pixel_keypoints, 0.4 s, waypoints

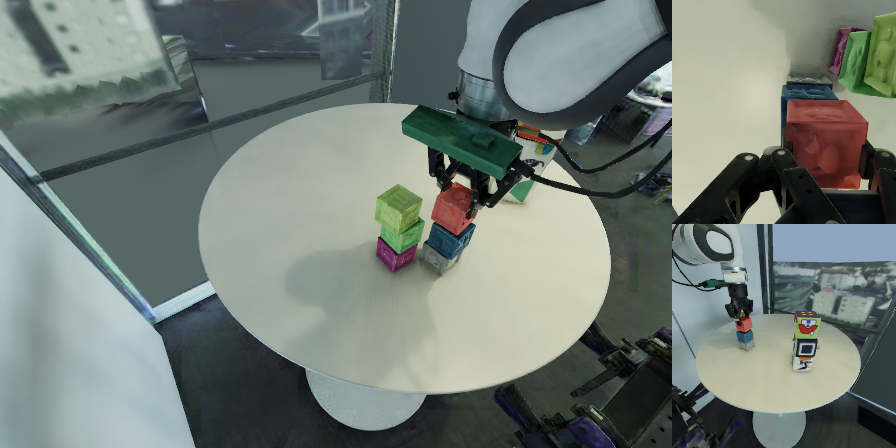R 200 -33 531, 3 69 72, -66 -52 54, 49. Camera 518, -2 -69 -72

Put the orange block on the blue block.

R647370482631474506616461466
